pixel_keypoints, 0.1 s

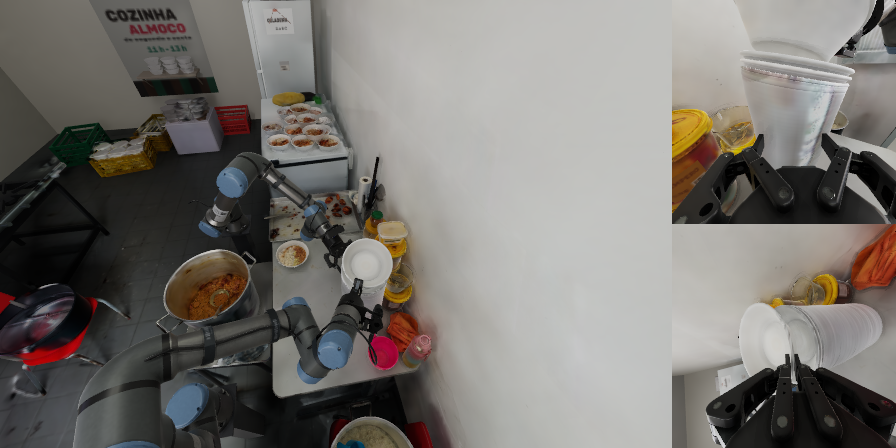R 81 206 854, 28 -29 91, -18 92 35, 7. L 63 182 1040, 56 78 -28, -80 43 -41, 87. Camera 1149, 0 -68 -73

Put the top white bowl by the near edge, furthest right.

R516617481525579481523593486 L499531500506574502524557498
